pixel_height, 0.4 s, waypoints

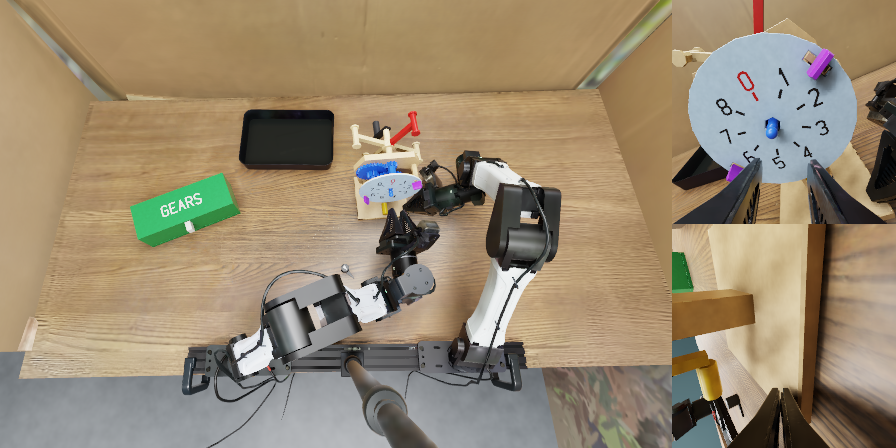R 183 870 347, -81 58 -4, 58 81 4, 0. L 132 738 278, -7 2 100, 89 46 6, 29. Camera 893, -1 94 33, 100 1 0

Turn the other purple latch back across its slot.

R407216000494496491501 L386212152504499450501
